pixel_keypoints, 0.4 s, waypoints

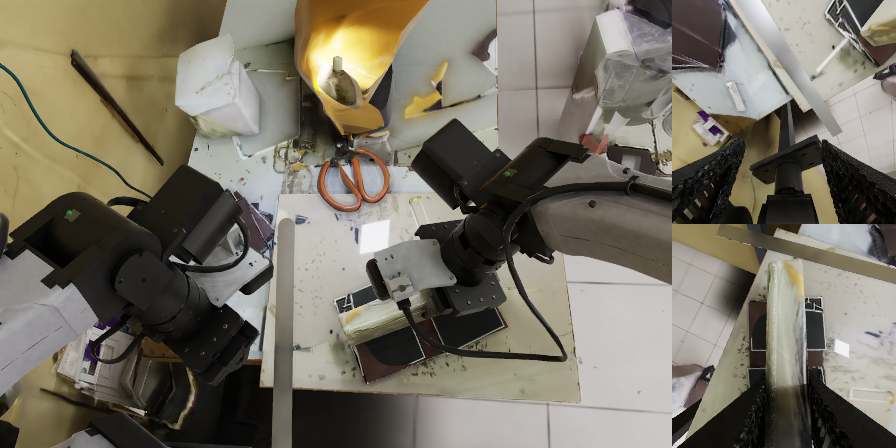R 106 88 642, -30 54 79, -32 -84 45, 34. L -136 127 609, 14 45 88, 77 51 -39, 79. Camera 690, -15 -43 -89

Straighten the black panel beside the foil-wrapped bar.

R637543535592629541585607518 L335618500411711499349630501
